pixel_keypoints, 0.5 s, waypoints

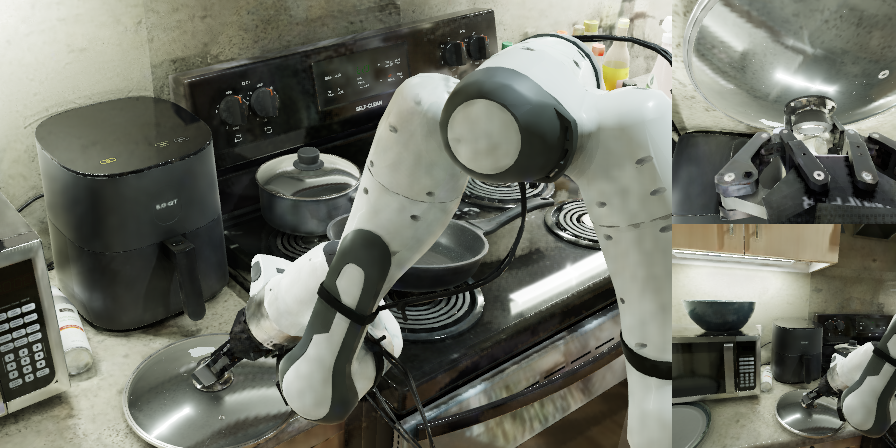R -184 209 1223, -59 48 65, -49 44 -76, 47. Camera 791, 0 -87 -50

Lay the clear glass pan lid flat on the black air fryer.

R423627470385671460373686484
